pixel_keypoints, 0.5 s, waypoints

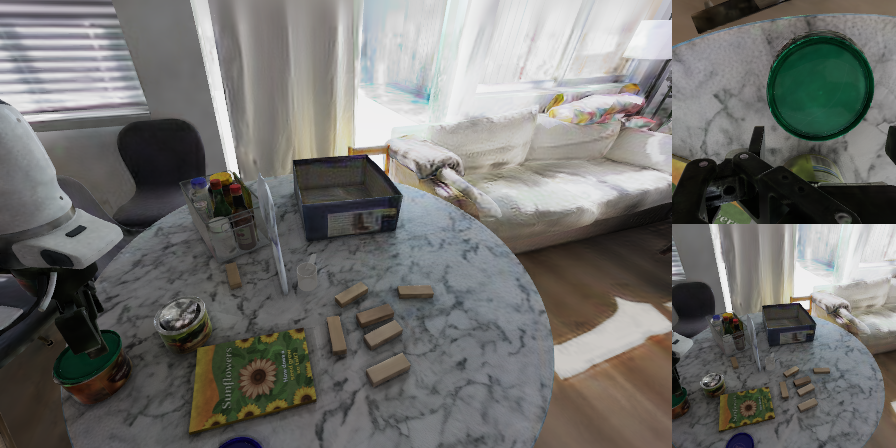R -368 169 453, -5 84 54, -60 -46 66, 88. Camera 504, 1 -82 -57

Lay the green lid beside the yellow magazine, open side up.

R240605548274724542268650536
